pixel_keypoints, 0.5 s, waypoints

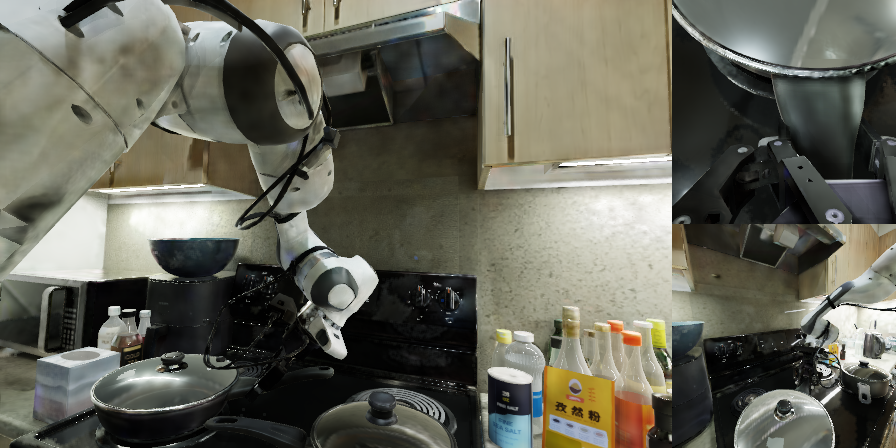R -168 340 670, -69 72 -7, -4 6 100, 49. Camera 351, 2 -100 7

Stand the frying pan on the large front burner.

R460683494419756522421747462
